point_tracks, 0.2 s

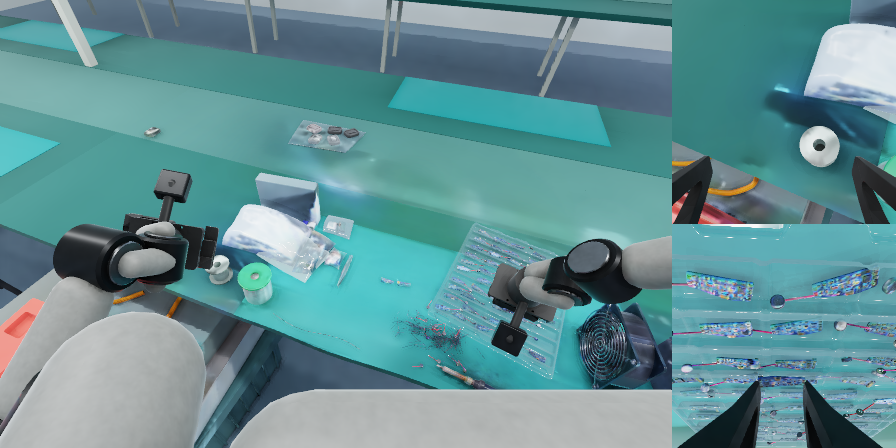R 337 155 643, 17 45 87, -85 -38 36, 27. L -269 24 582, -15 -6 99, 97 17 15, 89. Base. Camera 599, 0 -70 -71
0: (531.4, 285.7, 0.538)
1: (522.6, 309.5, 0.635)
2: (497.4, 298.3, 0.652)
10: (156.2, 246.6, 0.463)
11: (214.8, 243.1, 0.590)
12: (149.9, 232.7, 0.574)
base: (0.000, 0.000, 0.000)

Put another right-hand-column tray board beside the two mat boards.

0: (532.2, 285.9, 0.538)
1: (522.3, 309.2, 0.635)
2: (498.9, 298.8, 0.651)
10: (156.0, 246.5, 0.463)
11: (214.6, 243.0, 0.590)
12: (149.7, 232.7, 0.574)
